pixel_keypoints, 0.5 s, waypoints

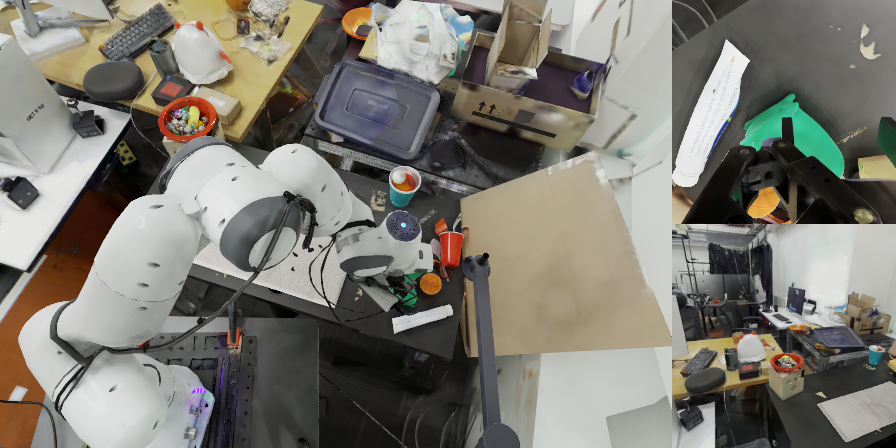R 137 159 1162, 1 46 89, -67 -65 35, 62. Camera 1213, 0 -46 -89

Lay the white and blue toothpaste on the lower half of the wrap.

R589594489601642473588598493
